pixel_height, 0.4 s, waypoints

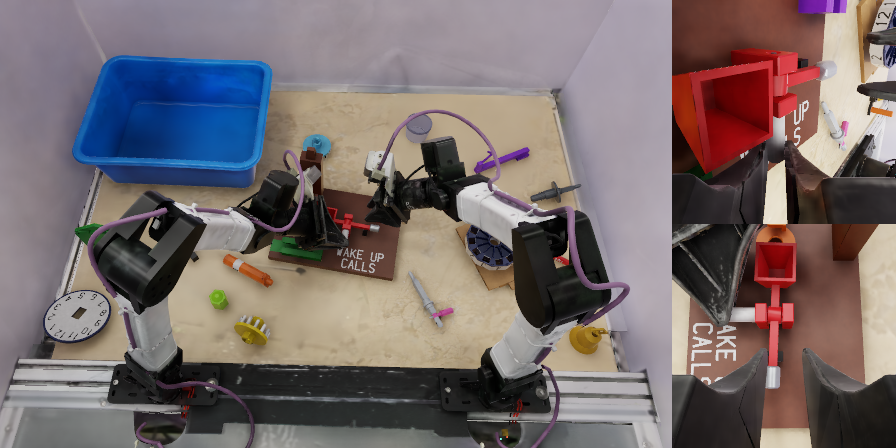R 83 862 494, -84 52 17, 19 -2 98, 25. L 24 914 450, 78 57 26, 61 -78 -12, 12. Camera 963, 1 88 47, 100 -2 0

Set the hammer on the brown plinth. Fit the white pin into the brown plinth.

R370210100500500500500 L341238049501499501517
